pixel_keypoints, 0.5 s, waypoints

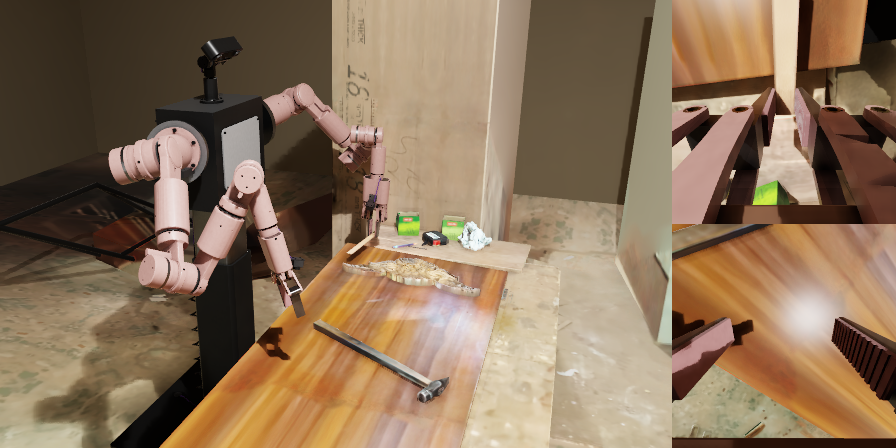R -92 196 1512, 28 93 25, 35 14 -93, 81. L 125 27 2253, -4 93 36, -89 -19 40, 17. Camera 888, 0 -94 -34

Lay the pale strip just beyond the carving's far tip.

L578469469581523458587522462
